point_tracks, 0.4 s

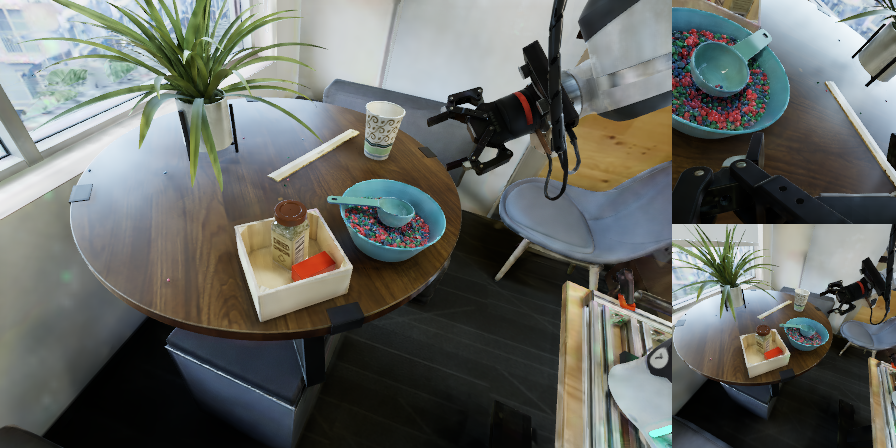R 178 -140 579, -93 33 17, -28 -93 25, 88. Camera 401, 10 -73 -67
0: (504.7, 119.8, 0.559)
1: (447.2, 172.2, 0.566)
2: (425.6, 119.9, 0.593)

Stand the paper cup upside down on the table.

0: (485.0, 131.9, 0.649)
1: (422.3, 152.0, 0.648)
2: (423.2, 120.7, 0.714)
